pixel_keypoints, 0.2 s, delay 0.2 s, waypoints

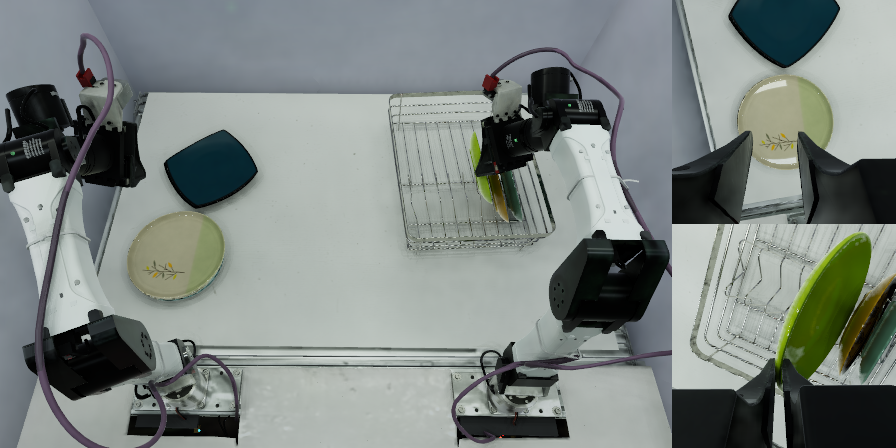R 282 -109 908, -38 2 93, 89 -26 37, 4. L -353 -95 804, 14 -25 96, 98 17 -10, 36. Camera 962, 0 -49 -87

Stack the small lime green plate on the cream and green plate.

R695398491645413496653410493 L250433500309421500282414499
